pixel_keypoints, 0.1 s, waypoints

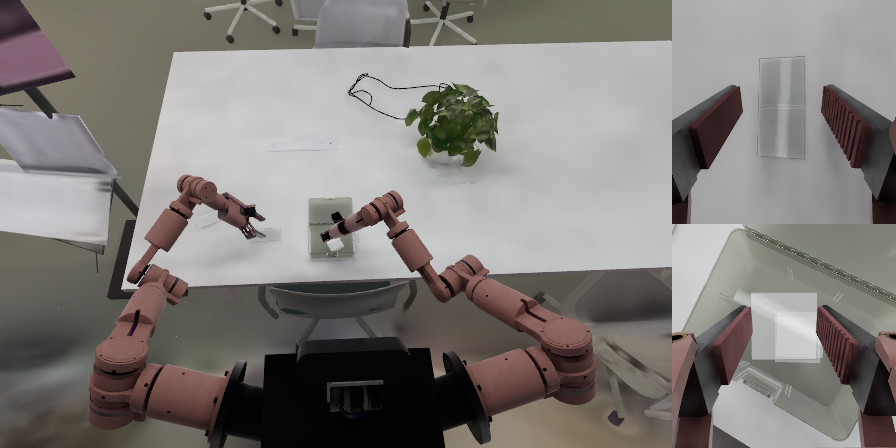R -15 35 1324, -31 18 93, 86 -37 35, 46. L -250 12 1340, 46 36 81, 10 89 -45, 56. Camera 1236, 1 -50 -87

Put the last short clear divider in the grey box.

R507512515488525515503516512 L403485500427519502426493498
